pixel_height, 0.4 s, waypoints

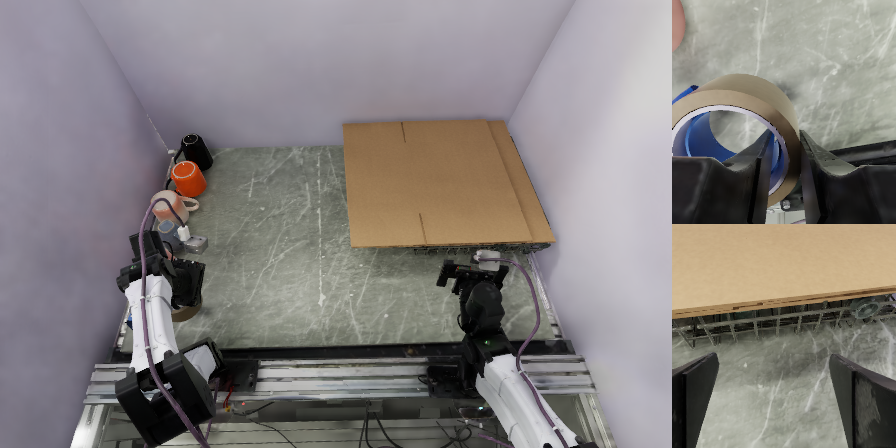R 329 843 432, 16 14 98, 99 -5 -16, 92. L -349 861 351, 8 92 37, 98 -1 -19, 22. Camera 956, 0 83 55, 100 0 0

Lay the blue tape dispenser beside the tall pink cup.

R466265113500500500501 L178299080510502501478
